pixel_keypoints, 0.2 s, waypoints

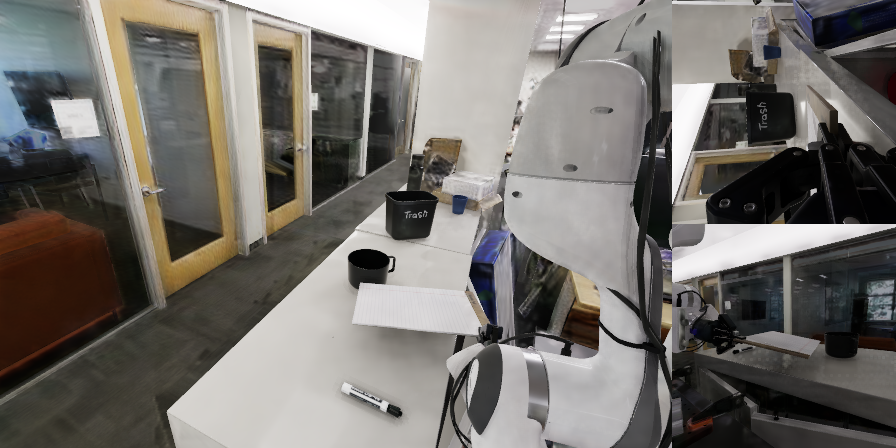R 305 228 674, 30 -22 93, -8 96 25, 6. Camera 565, 3 -92 -40

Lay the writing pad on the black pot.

R657711481652639472650651474
